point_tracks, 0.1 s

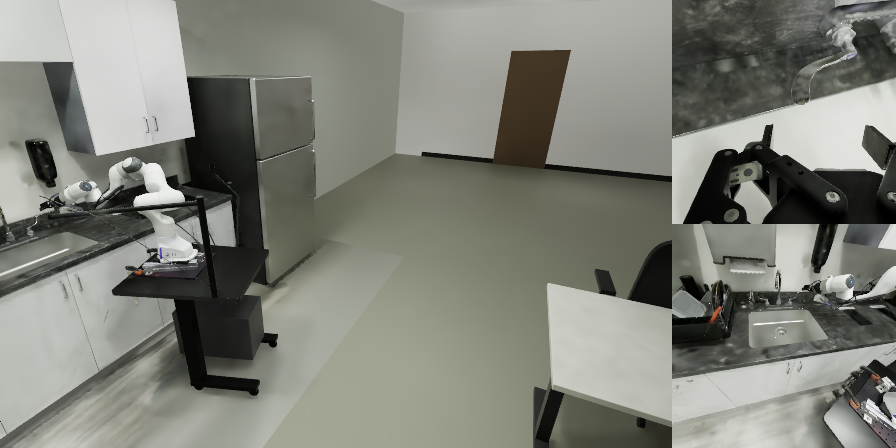R -1802 -90 2298, -88 40 26, -25 8 -96, 88. Camera 972, 0 -92 -39
0: (60.6, 201.6, 2.267)
1: (55.9, 209.2, 2.350)
2: (38.6, 209.9, 2.246)

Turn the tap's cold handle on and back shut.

0: (61.2, 201.1, 2.263)
1: (56.9, 208.6, 2.348)
2: (39.3, 209.3, 2.245)
